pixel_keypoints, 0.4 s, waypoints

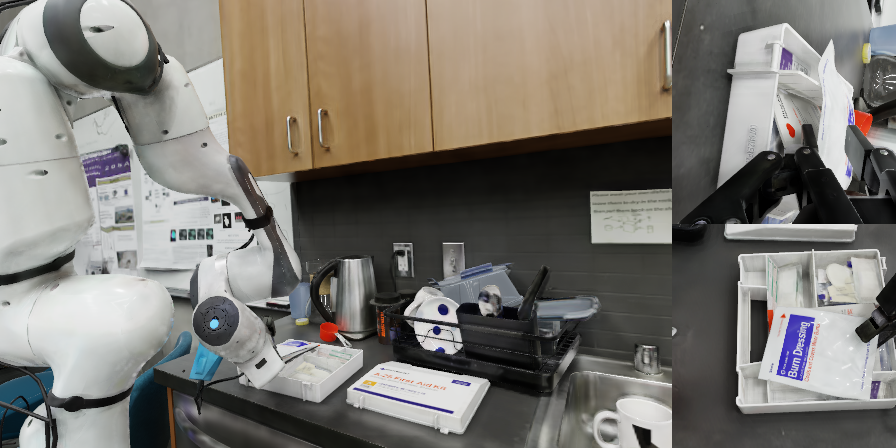R -151 296 865, 8 46 89, 11 -89 45, 29. Camera 382, -6 -100 -3

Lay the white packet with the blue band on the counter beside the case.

R420681506432714502436676506
